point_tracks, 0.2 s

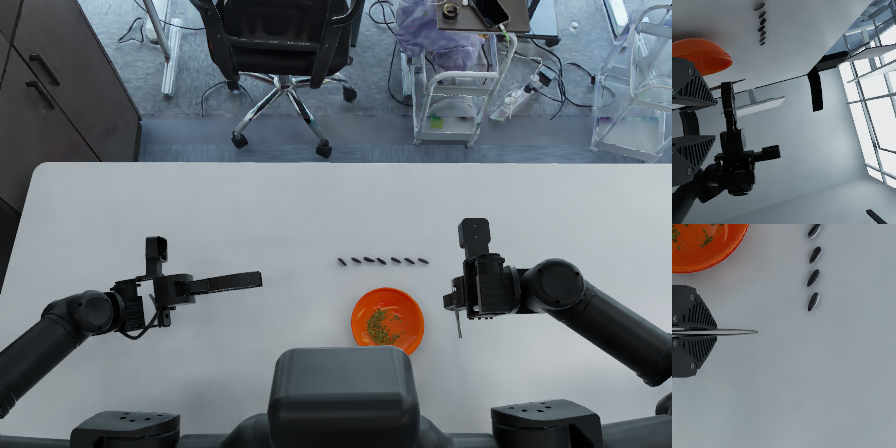R 245 163 1103, -5 28 96, 100 -2 5, 7. L -154 105 1020, 99 -14 3, 1 -16 -99, 28. Camera 1150, 0 -41 -91
0: (473.4, 295.0, 0.988)
1: (449.8, 303.9, 1.103)
2: (462.7, 303.6, 1.104)
10: (190.9, 288.7, 1.016)
11: (252.5, 279.0, 0.996)
12: (256.1, 280.3, 1.043)

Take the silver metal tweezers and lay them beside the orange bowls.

0: (461.4, 303.7, 1.029)
1: (443.8, 312.1, 1.144)
2: (453.2, 311.8, 1.144)
10: (190.9, 288.7, 1.016)
11: (252.5, 278.9, 0.996)
12: (256.1, 280.4, 1.044)
